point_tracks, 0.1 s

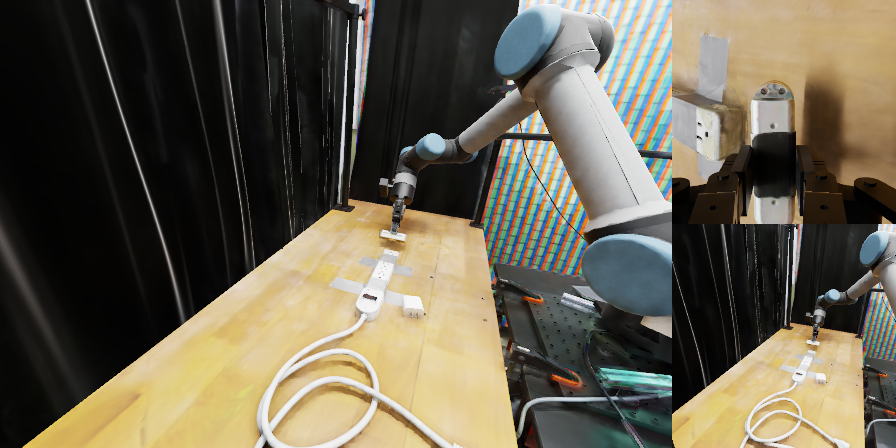R 190 19 900, -27 91 -31, 18 36 91, 22. Camera 423, 4 -92 -40
0: (401.6, 197.3, 0.937)
1: (394.5, 227.6, 0.881)
2: (394.4, 232.1, 0.919)

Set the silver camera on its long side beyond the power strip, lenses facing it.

0: (399.4, 200.4, 0.947)
1: (393.0, 231.1, 0.894)
2: (392.9, 233.4, 0.912)
